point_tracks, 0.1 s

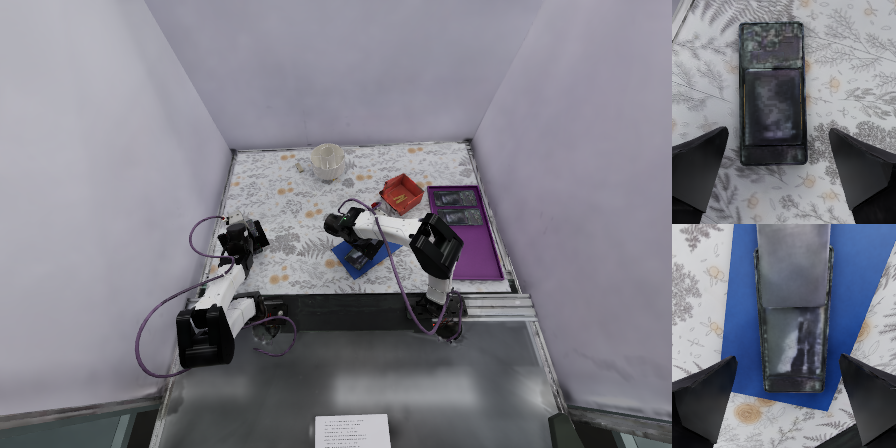R 96 74 969, 36 7 93, 75 57 -34, 93. L -333 66 1012, -28 -34 90, 92 -37 15, 93. Camera 952, -6 -48 -87
0: (352.2, 244.1, 0.857)
1: (350.4, 235.1, 0.988)
2: (374.6, 253.5, 0.950)
10: (248.3, 255.2, 0.904)
11: (262.8, 235.6, 1.020)
12: (234.3, 246.9, 1.003)

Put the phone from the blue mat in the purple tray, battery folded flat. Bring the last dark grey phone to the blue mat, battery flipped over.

0: (352.7, 244.9, 0.866)
1: (352.3, 235.9, 0.996)
2: (376.3, 253.9, 0.954)
10: (248.0, 255.2, 0.904)
11: (262.5, 235.4, 1.019)
12: (233.9, 246.9, 1.003)
